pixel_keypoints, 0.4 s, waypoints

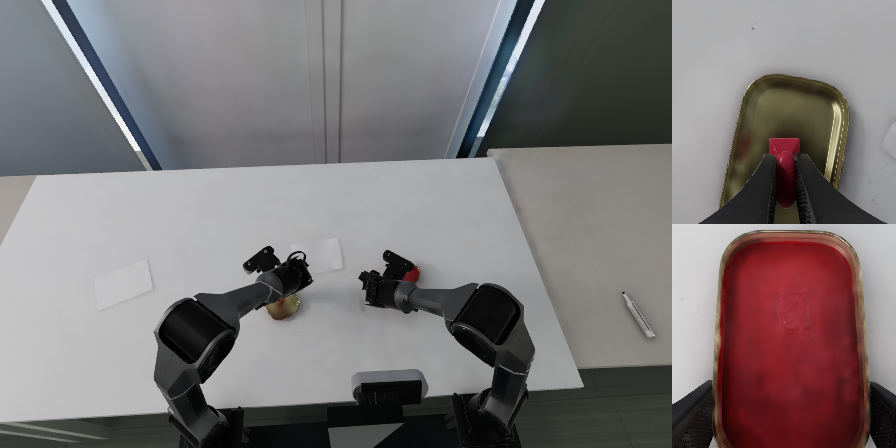R 151 177 991, 27 17 95, 83 45 -32, 81. L -156 163 959, -32 27 91, 70 -58 42, 11. Camera 949, 0 -56 -83

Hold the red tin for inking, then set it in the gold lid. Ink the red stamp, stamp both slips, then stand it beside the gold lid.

R556601472537592469570598493 L448581446449582456441586464
